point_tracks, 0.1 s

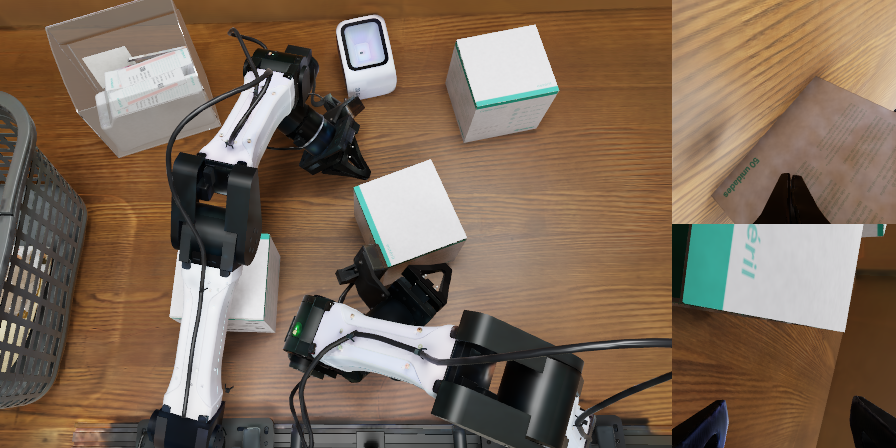R 139 83 802, 67 -43 61, 32 -57 -76, 60. L 44 -85 931, 72 50 48, 64 -24 -73, 0. Camera 915, -4 -33 -94
0: (382.2, 329.1, 0.729)
1: (422.5, 296.3, 0.832)
2: (448.0, 268.4, 0.771)
10: (308.4, 129.5, 0.874)
11: (367.2, 170.0, 0.924)
12: (358.9, 173.7, 0.938)

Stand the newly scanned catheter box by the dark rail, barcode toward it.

0: (396.1, 289.7, 0.679)
1: (433.6, 293.3, 0.787)
2: (462.6, 249.3, 0.749)
10: (298.3, 131.3, 0.814)
11: (351.0, 171.4, 0.891)
12: (341.1, 172.4, 0.904)
